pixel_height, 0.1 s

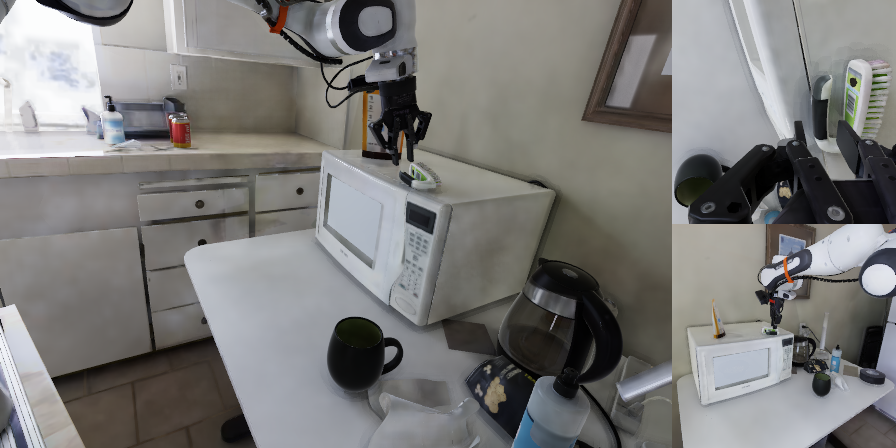R 161 153 795, 23 97 8, 93 -24 27, 33. Camera 526, 3 38 93, 100 -9 0

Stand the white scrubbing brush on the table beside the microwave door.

R409171344499496498499
